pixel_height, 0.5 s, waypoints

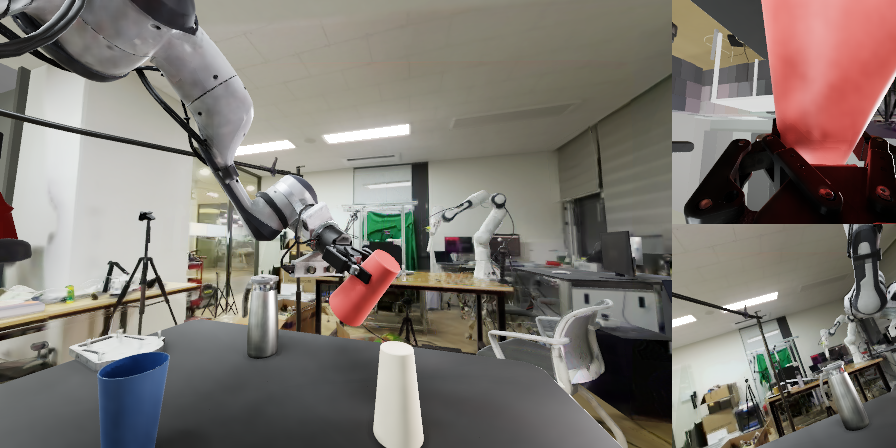R 83 64 483, 62 47 -63, 70 4 71, 66. Camera 340, 0 -8 100, 100 -1 0

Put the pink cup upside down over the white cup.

R394267297465499463460
